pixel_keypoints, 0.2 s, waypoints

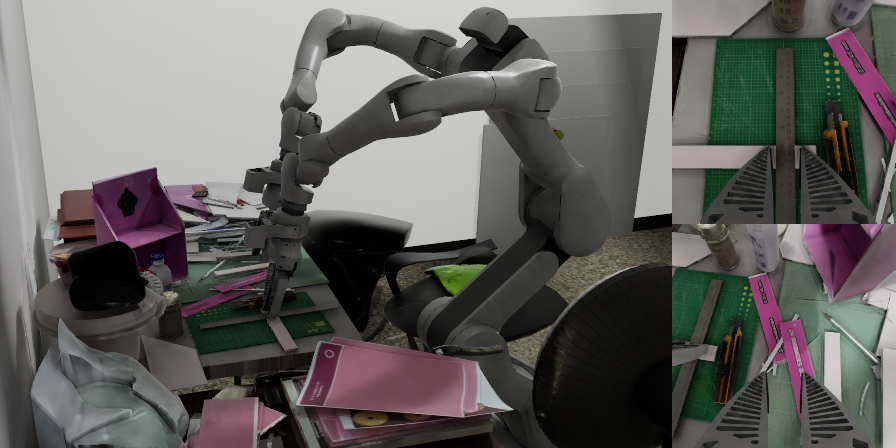R -187 72 1977, -30 94 17, -47 -30 83, 44. L -152 196 1827, -23 94 26, -33 -32 89, 36. Camera 836, 0 -94 -34

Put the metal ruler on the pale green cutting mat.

R439475500431550498421536502 L445552498431615500439632497
